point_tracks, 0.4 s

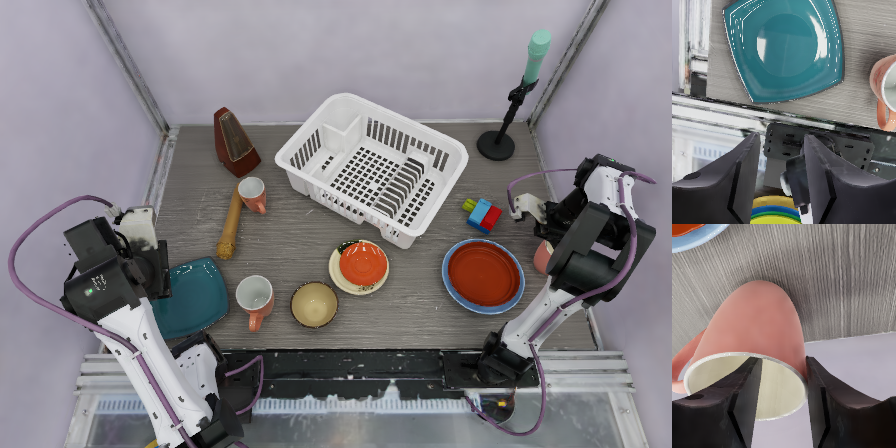R 525 37 976, -10 48 87, 20 -85 49, 34. L -337 114 762, -15 -3 99, 98 -10 14, 34. Camera 966, -2 -50 -87
0: (587.6, 214.5, 0.872)
1: (556.2, 249.5, 0.963)
2: (554.7, 230.0, 0.989)
10: (133.5, 298.3, 0.643)
11: (170.7, 283.1, 0.766)
12: (140.1, 286.8, 0.758)

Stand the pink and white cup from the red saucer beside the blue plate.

0: (587.7, 214.8, 0.870)
1: (556.1, 250.1, 0.961)
2: (554.6, 230.4, 0.988)
10: (133.5, 298.3, 0.643)
11: (171.0, 283.1, 0.766)
12: (140.1, 286.9, 0.758)
